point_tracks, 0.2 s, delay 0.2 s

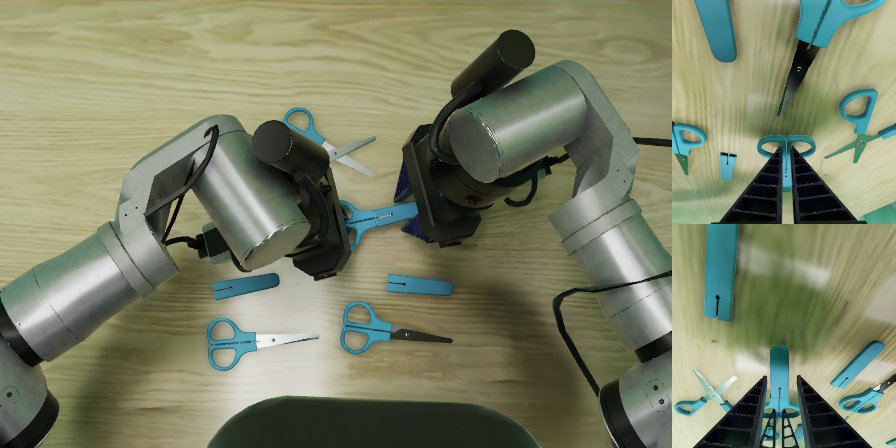R 75 -13 1135, -25 24 94, 24 95 -18, 31. L 7 0 1132, 27 12 96, -24 -95 18, 10. Camera 1136, 0 -19 -98
0: (443.5, 181.2, 1.022)
1: (399.7, 190.1, 1.139)
2: (411.6, 234.9, 1.130)
10: (309.4, 209.7, 1.018)
11: (338.9, 211.1, 1.135)
12: (345.5, 237.5, 1.130)

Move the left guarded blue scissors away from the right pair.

0: (453.9, 172.7, 0.998)
1: (408.3, 182.2, 1.115)
2: (420.8, 228.9, 1.105)
10: (306.6, 210.1, 1.014)
11: (337.2, 216.1, 1.130)
12: (341.6, 233.9, 1.127)
